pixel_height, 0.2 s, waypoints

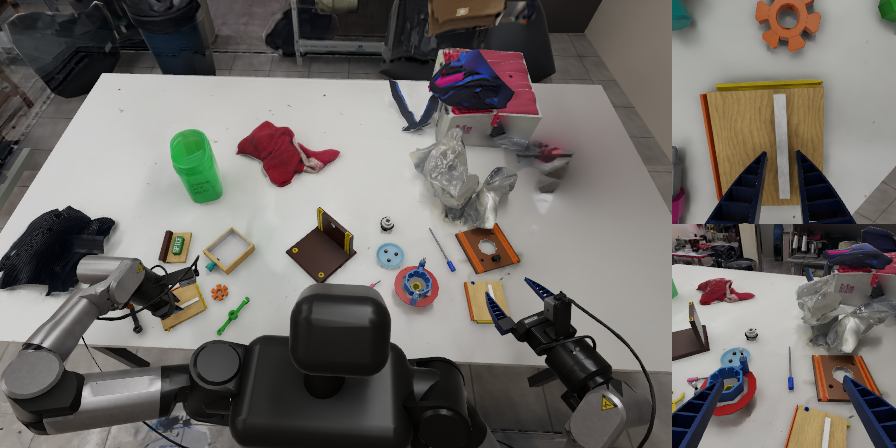R 398 812 352, -33 26 91, 94 1 34, 102. L -452 1013 396, 14 98 10, 52 1 -86, 25. Camera 1051, 0 83 55, 100 0 0

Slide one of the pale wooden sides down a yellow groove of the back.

L178306033500500500500
